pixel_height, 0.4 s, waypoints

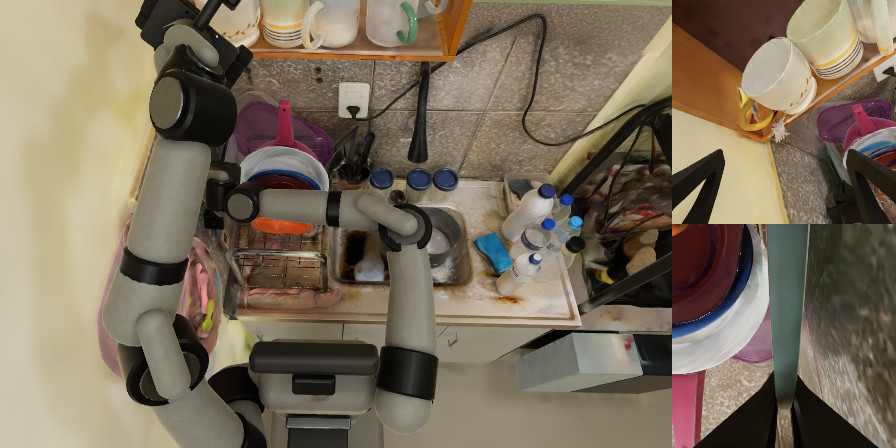R -256 747 551, -9 65 75, -99 -15 0, 8. L -182 368 513, -4 45 89, 76 60 -27, 89. Camera 1190, 0 88 48, 100 -1 0

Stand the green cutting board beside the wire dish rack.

R224170439501502499492 L206032822
